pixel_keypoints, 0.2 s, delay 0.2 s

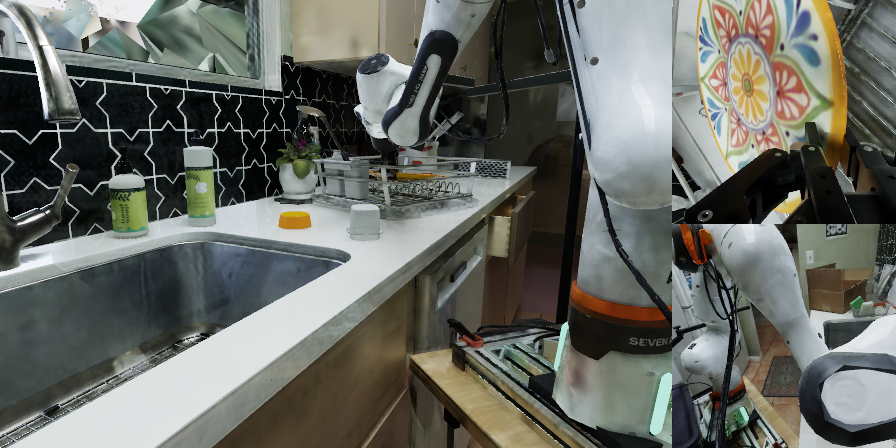R 153 -136 1217, 23 57 79, -25 82 -52, 18. Camera 459, 0 -98 -20

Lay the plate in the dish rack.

R551377498558415500556435495
